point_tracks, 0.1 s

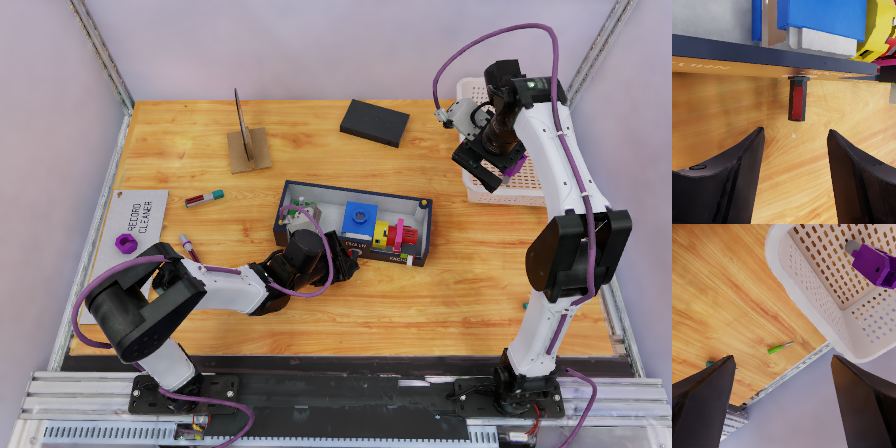R 318 -102 944, 3 26 96, 63 -75 19, 73. L 16 85 1014, 53 -27 81, 79 -19 -58, 48. Camera 974, 0 -50 -87
0: (519.2, 146.2, 0.828)
1: (484.7, 189.3, 0.935)
2: (511.6, 154.7, 0.952)
10: (311.3, 285.7, 0.917)
11: (356.9, 262.2, 0.994)
12: (331.0, 266.7, 1.033)

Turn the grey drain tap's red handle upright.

0: (519.0, 146.2, 0.828)
1: (484.6, 189.4, 0.935)
2: (511.5, 154.7, 0.953)
10: (315.0, 282.1, 0.930)
11: (360.8, 258.4, 1.004)
12: (335.3, 262.1, 1.045)
